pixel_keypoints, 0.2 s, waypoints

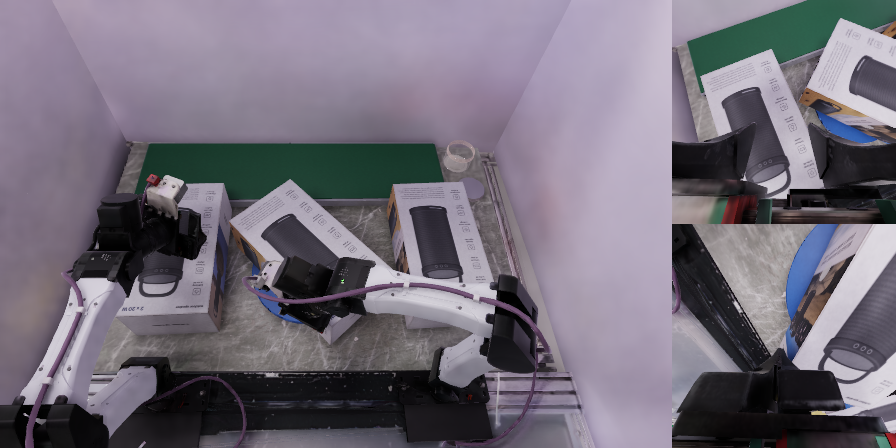R -55 196 845, -41 32 85, 38 -79 48, 0. L -326 14 877, 26 -36 90, 94 30 -15, 84. Camera 956, 5 -55 -83

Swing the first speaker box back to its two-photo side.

R558623522521628520526617519 L313544500373522500328498501
